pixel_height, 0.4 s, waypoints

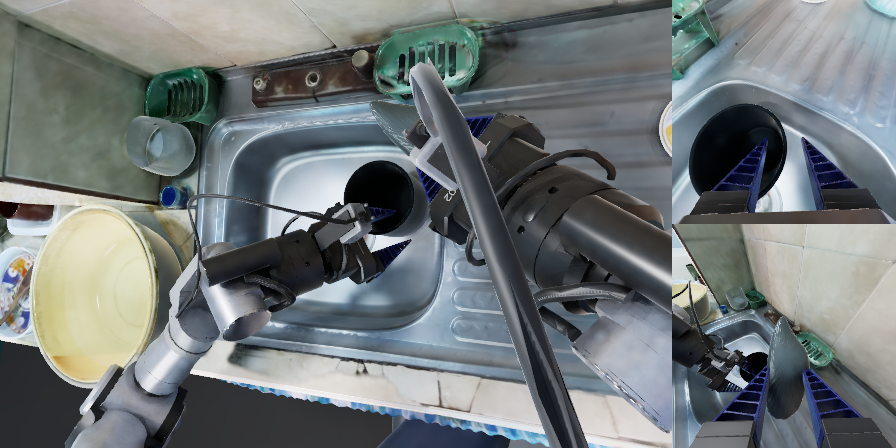R -112 484 133, -69 45 57, 63 -3 78, 43. L -222 713 66, 64 69 33, 46 0 -89, 51. Camera 696, -42 90 10, 91 42 0

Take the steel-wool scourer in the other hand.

R432143211500500500457 L369218073483507483501
